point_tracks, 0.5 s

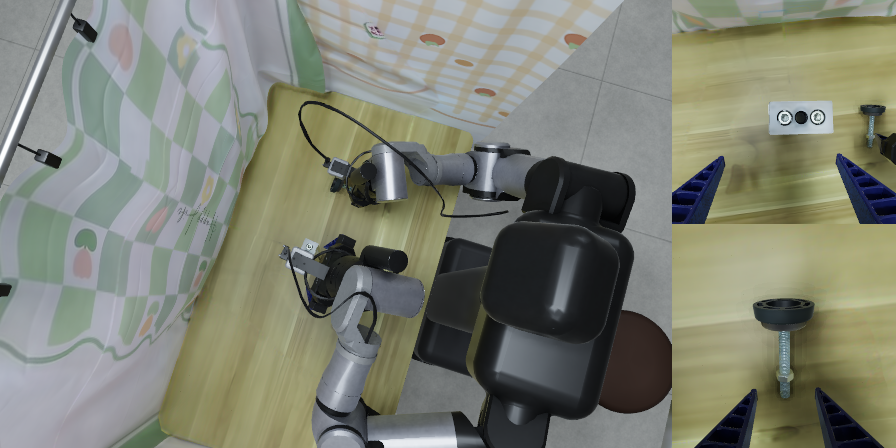R 61 -97 1361, -24 3 97, 38 -92 12, 46. L -38 91 1081, -43 -8 90, 40 -91 11, 90. Camera 1423, 0 -13 -99
0: (373.8, 181.9, 1.245)
1: (354.6, 198.3, 1.357)
2: (364.1, 175.3, 1.365)
10: (343.1, 278.0, 0.973)
11: (328.3, 243.7, 1.087)
12: (306.8, 292.7, 1.075)

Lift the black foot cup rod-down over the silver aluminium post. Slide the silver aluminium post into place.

0: (370.2, 181.3, 1.246)
1: (352.5, 197.8, 1.359)
2: (362.0, 175.2, 1.367)
10: (345.8, 269.5, 0.974)
11: (330.5, 236.5, 1.088)
12: (309.1, 285.1, 1.075)
